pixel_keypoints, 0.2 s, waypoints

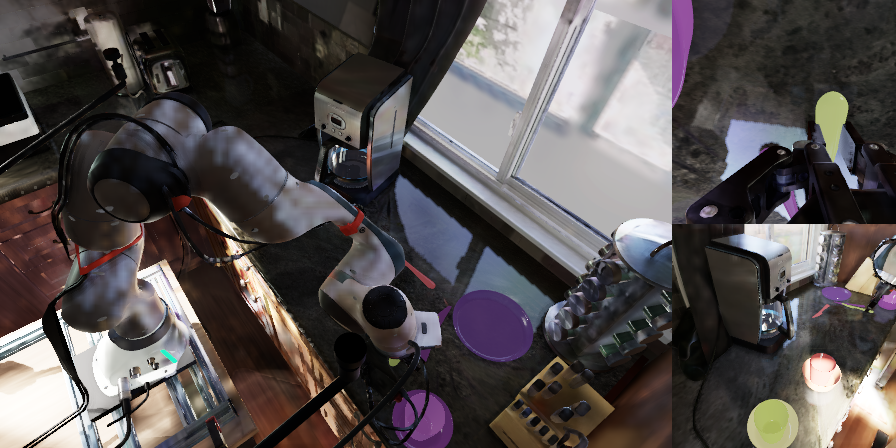R 146 295 934, 20 48 85, -69 -54 47, 19. Camera 915, 0 -65 -76

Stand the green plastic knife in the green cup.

R559662477567687484560678475
